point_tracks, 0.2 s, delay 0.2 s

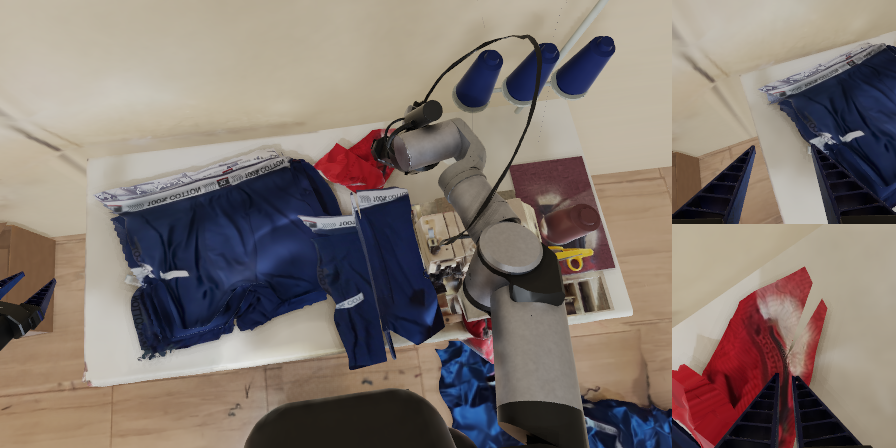R 122 -149 1032, -16 -10 98, 93 32 18, 14. L -524 97 757, 16 -58 80, 98 20 -6, 58. Camera 978, 0 -26 -96
0: (403.1, 159.2, 0.914)
1: (380.9, 158.9, 1.029)
2: (394.0, 163.8, 1.035)
10: (-21.3, 333.3, 0.661)
11: (56.2, 284.1, 0.755)
12: (14.3, 275.0, 0.759)

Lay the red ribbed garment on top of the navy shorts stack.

0: (403.1, 160.0, 0.915)
1: (377.8, 158.4, 1.029)
2: (397.0, 165.6, 1.038)
